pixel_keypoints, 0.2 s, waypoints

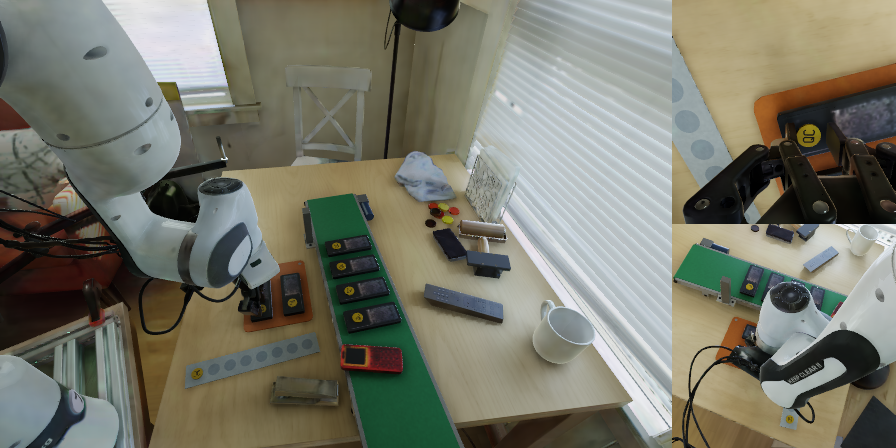R -179 189 759, 2 74 67, 5 -67 74, 33. Camera 679, -2 -74 -68

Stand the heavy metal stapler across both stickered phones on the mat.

R413569495422631499426606492
